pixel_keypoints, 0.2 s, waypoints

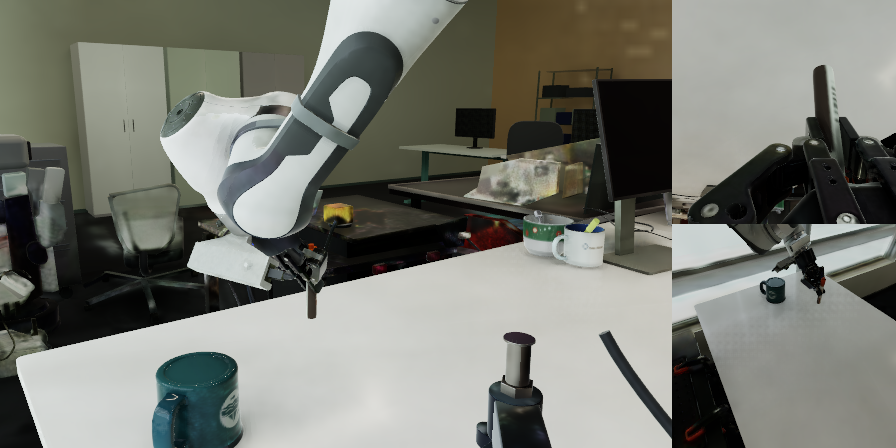R -38 92 866, 39 64 66, -80 -13 59, 17. Camera 408, 0 -98 -21

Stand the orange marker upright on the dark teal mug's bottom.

R427480425468561441458558429
